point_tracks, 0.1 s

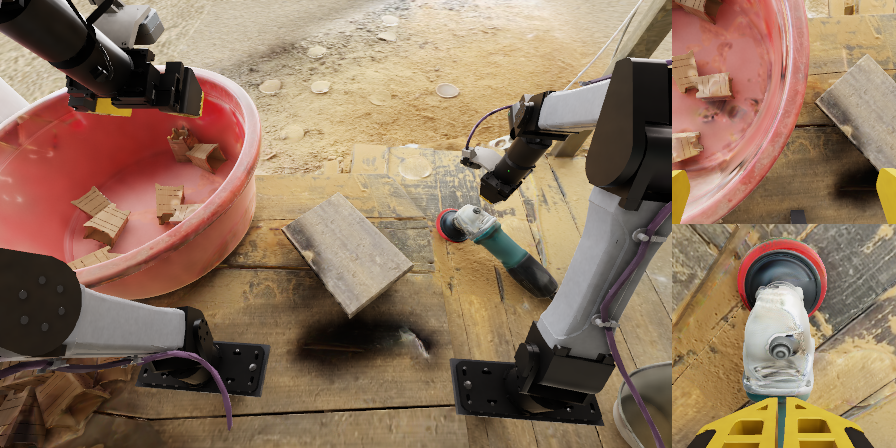R 359 -64 723, -3 49 87, 73 -58 35, 0. L -251 -163 433, 9 12 99, 99 5 -10, 93. Camera 751, -4 -57 -82
0: (516.3, 162.9, 0.618)
1: (486.4, 199.1, 0.719)
2: (491.2, 194.4, 0.726)
10: (80.0, 50.2, 0.315)
11: (195.9, 108.5, 0.428)
12: (120.6, 107.3, 0.439)

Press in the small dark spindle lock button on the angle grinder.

0: (515.2, 162.0, 0.621)
1: (485.9, 198.5, 0.722)
2: (490.5, 193.8, 0.729)
